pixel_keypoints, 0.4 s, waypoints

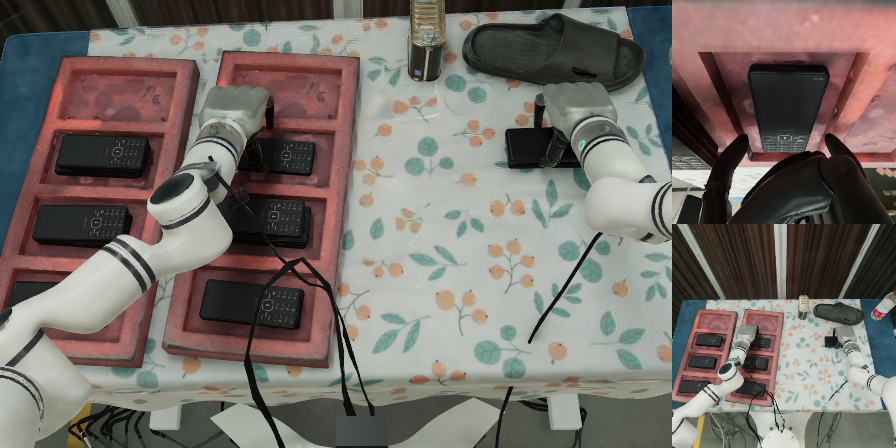R 298 -117 996, -47 37 80, 0 -90 43, 54, tips -36 88 123, -51 132 138, -41 82 79, -53 83 61, -69 81 50. L -101 -110 989, 56 40 72, 9 -90 42, 68, tips 36 84 124, 57 139 138, 53 77 89, 60 78 64, 75 77 52. Camera 890, -4 -43 -90

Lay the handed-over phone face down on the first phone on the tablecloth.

R771319504708408507704357500 L374322501435347505426432501t500500500i500499500
